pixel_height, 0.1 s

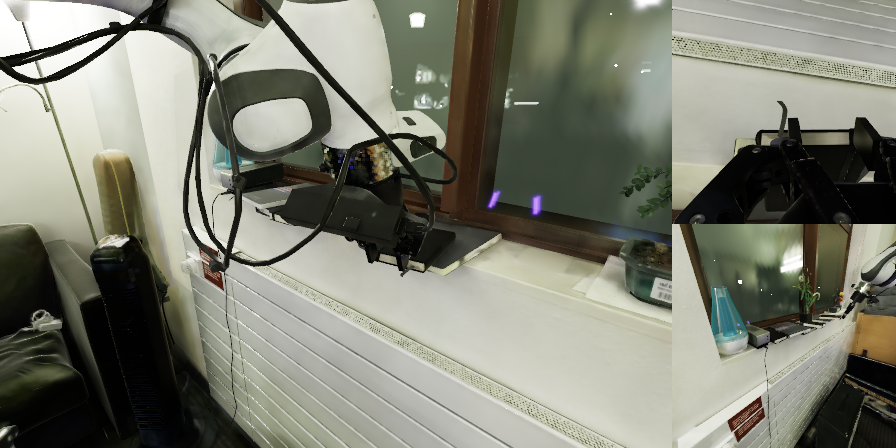R 70 232 479, 22 90 37, -84 -1 53, 44. Camera 264, -1 35 94, 100 2 0

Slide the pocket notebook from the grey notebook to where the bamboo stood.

R404250028501503498501
